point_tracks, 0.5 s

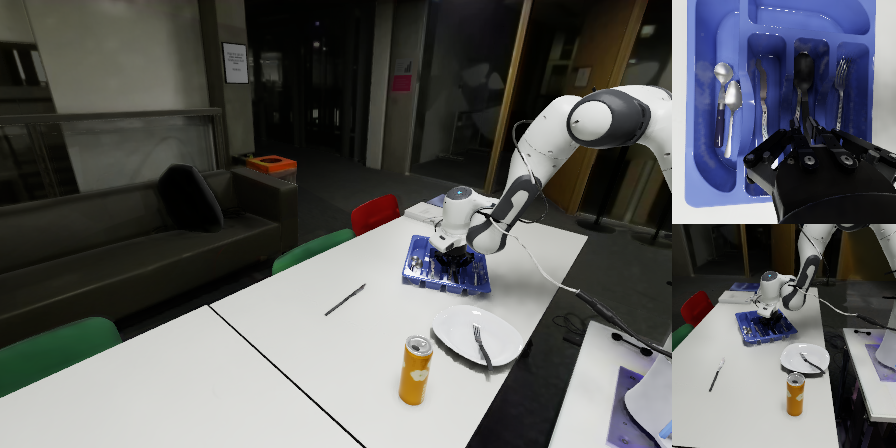R 412 166 1174, 17 75 64, 95 3 -30, 19. Camera 638, 3 -92 -40
0: (454.6, 247.1, 1.097)
1: (446.9, 270.7, 1.180)
2: (458.6, 271.5, 1.168)

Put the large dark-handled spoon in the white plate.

0: (458.1, 248.5, 1.092)
1: (450.1, 272.0, 1.175)
2: (461.7, 272.8, 1.164)
